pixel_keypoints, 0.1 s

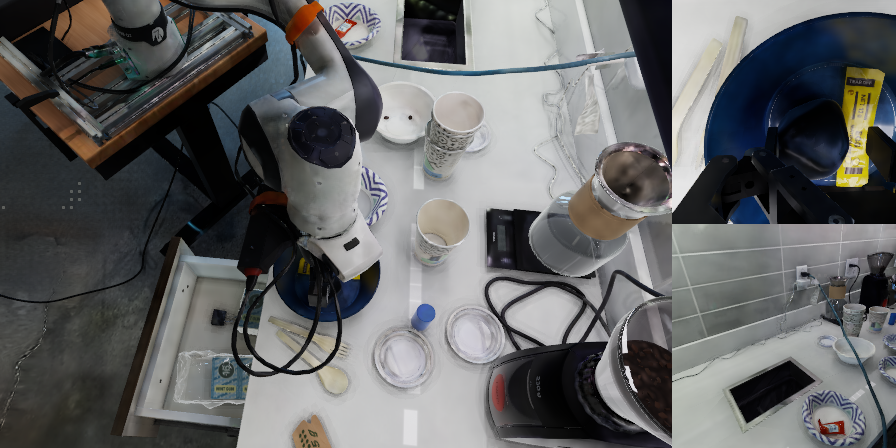R -21 91 717, -2 53 84, 11 -84 53, 68. Camera 723, 0 -46 -89

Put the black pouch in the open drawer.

R488540516487626515492560511
